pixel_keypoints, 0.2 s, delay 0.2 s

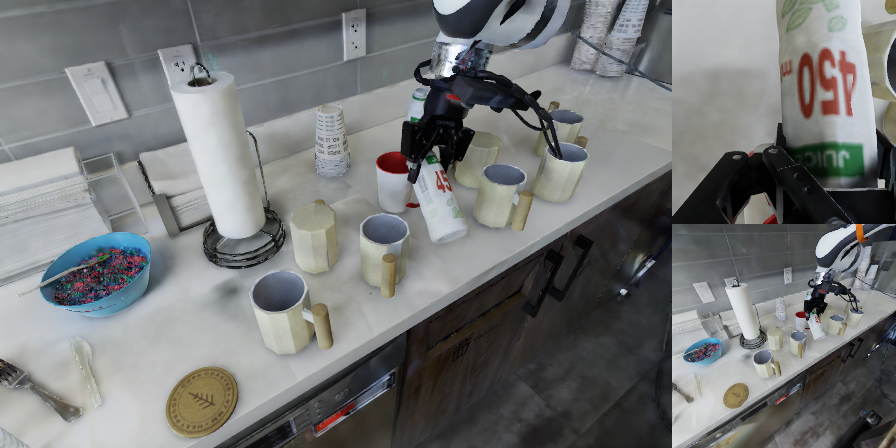R 162 -83 677, -17 89 42, -89 5 -45, 57. Camera 521, -5 -76 -65

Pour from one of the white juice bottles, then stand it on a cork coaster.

R595318563587421481569413511
